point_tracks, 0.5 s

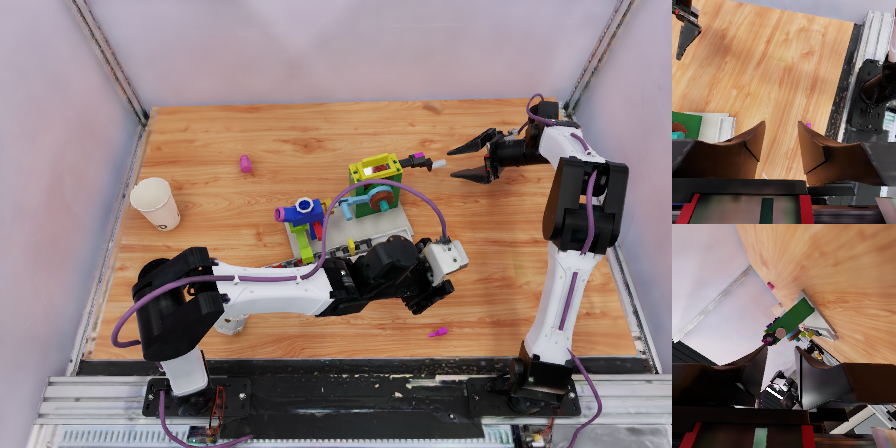R 261 -134 1040, -83 1 56, 23 92 32, 41. L 187 108 886, 83 -4 55, 32 84 -43, 50. Camera 955, -4 -51 -86
0: (512.1, 158.0, 0.973)
1: (453.2, 149.2, 1.030)
2: (457.3, 176.2, 1.050)
10: (386.2, 289.1, 0.820)
11: (444.0, 299.0, 0.871)
12: (428.2, 265.3, 0.901)

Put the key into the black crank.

0: (512.1, 158.0, 0.973)
1: (453.2, 149.3, 1.030)
2: (457.3, 176.2, 1.049)
10: (393.5, 317.6, 0.839)
11: (450.5, 329.6, 0.885)
12: (436.2, 295.6, 0.919)
